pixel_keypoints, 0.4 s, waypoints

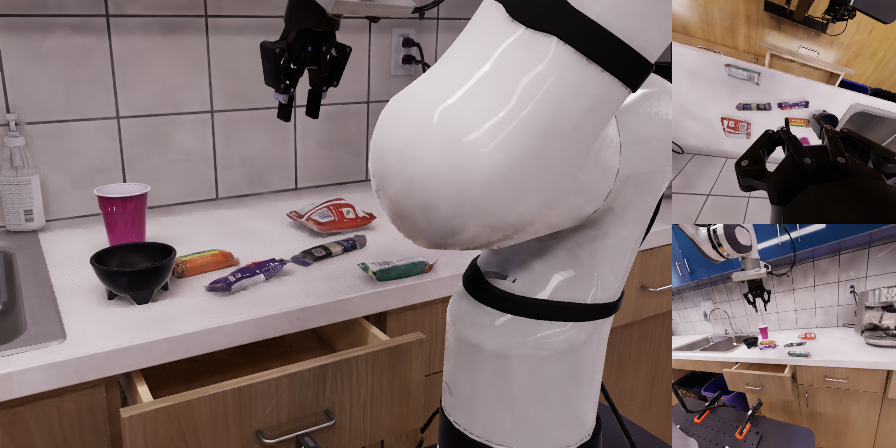R -50 -152 864, -16 89 43, -72 19 -67, 45. Camera 568, 0 -96 -29

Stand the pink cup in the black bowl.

R367254594383369592347382590
